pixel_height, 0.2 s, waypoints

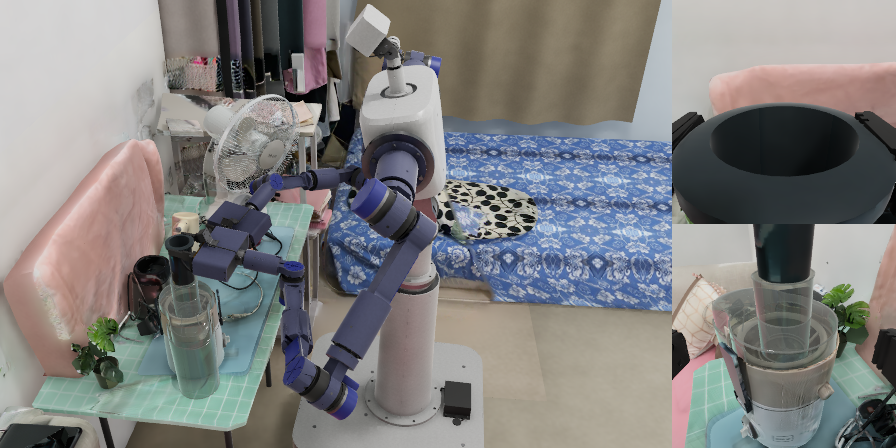R -310 1109 1503, -48 21 -85, -87 0 49, 82. L -373 1009 1390, -97 -8 25, 25 1 97, 63. Base. Camera 1388, 0 56 83, 100 0 0

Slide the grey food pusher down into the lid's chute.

R217250279500500500500 L180256344501500500487 B500500500
